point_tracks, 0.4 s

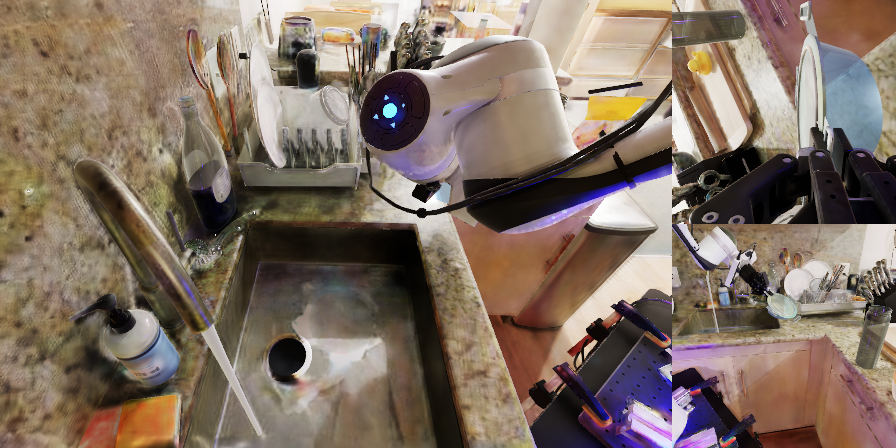R 201 -95 598, 44 1 90, -47 86 21, 11. Camera 669, 2 -73 -68
0: (434.2, 159.9, 0.490)
1: (449.8, 164.8, 0.594)
2: (440.7, 179.9, 0.601)

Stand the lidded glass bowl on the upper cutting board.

0: (450.0, 144.5, 0.532)
1: (458.4, 153.2, 0.639)
2: (453.2, 162.5, 0.643)
